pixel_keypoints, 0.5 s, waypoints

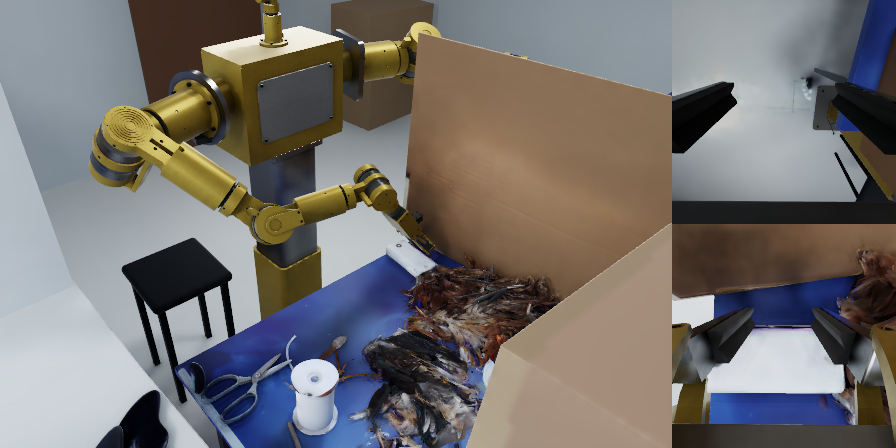R 253 74 1533, 48 49 72, 56 46 -69, 61. L 481 -91 1591, 2 82 58, -74 40 -55, 91. Camera 966, 0 -83 -56

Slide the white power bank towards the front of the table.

R568510493573532495594556491 L668400500
